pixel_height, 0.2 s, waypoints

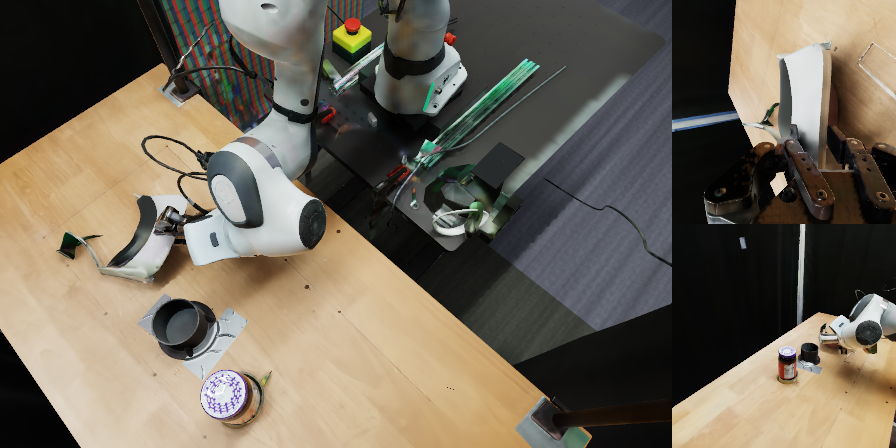R -303 716 336, -81 55 21, 53 84 -13, 35. Camera 785, 1 89 45, 100 -1 0

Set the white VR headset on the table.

R170234068500500499471
